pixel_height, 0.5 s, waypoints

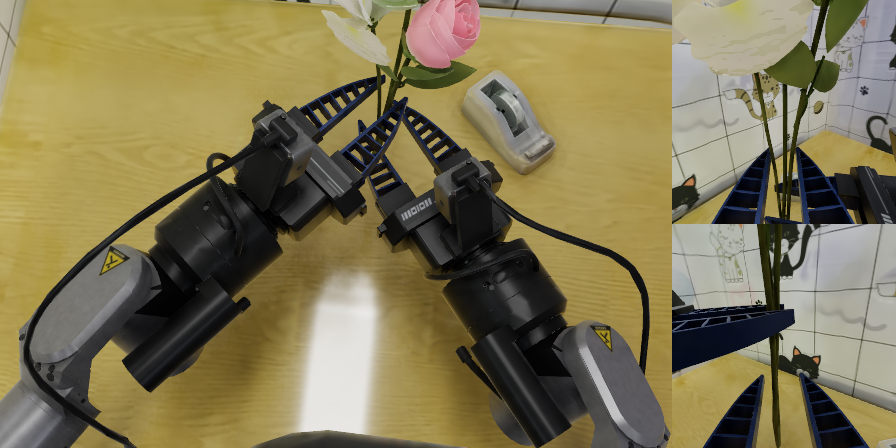R 45 730 331, -52 0 85, 85 0 52, 35. L 42 662 323, 75 -6 66, 66 -1 -75, 24. Camera 920, 0 95 30, 100 0 0

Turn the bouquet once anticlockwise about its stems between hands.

R382115189500500500499 L386095257500493500476
